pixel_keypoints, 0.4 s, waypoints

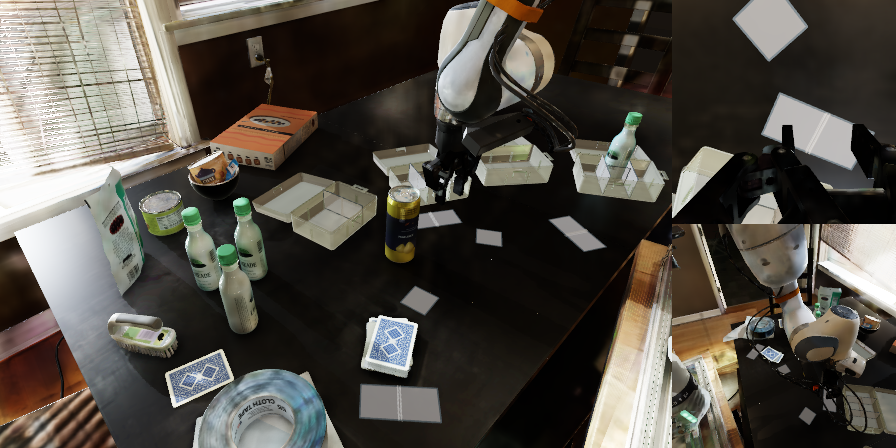R 228 -60 842, 6 79 62, -83 38 -41, 47. Camera 546, -3 -80 -60

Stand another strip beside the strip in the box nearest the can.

R667379485668452486640469488
